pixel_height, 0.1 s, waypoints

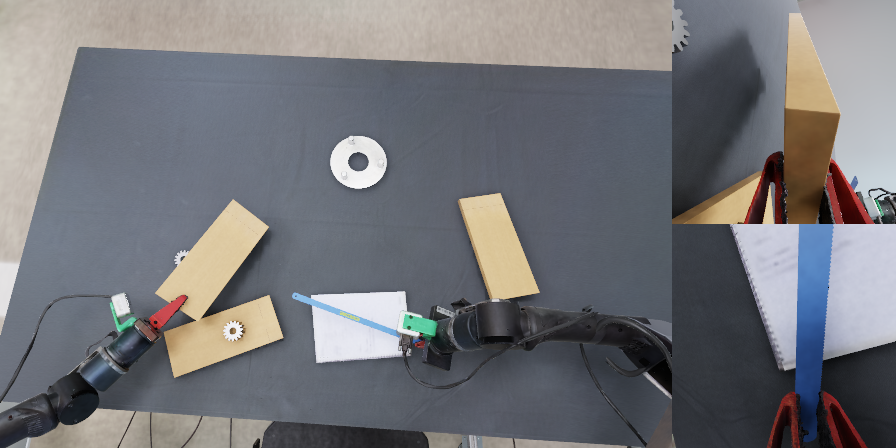R 162 798 -50, -35 93 -15, 27 25 93, 12. L -317 765 28, 65 23 73, 34 -94 0, 16. Camera 872, -1 97 24, 100 1 0

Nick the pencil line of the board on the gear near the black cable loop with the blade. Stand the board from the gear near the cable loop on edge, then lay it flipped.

R422347088494505510488 L188308116509510505484
